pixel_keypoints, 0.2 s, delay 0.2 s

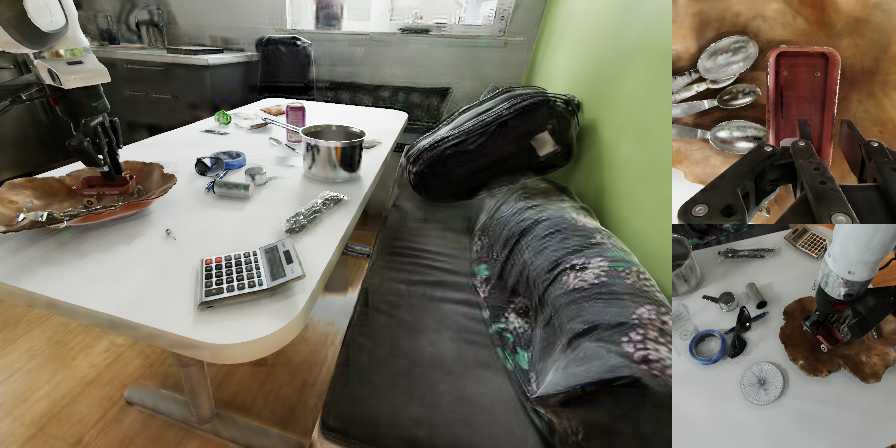R -436 -101 636, -1 81 58, -9 -58 81, 28. Camera 319, 4 -86 -50

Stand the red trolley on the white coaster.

R253341518273441517286421522
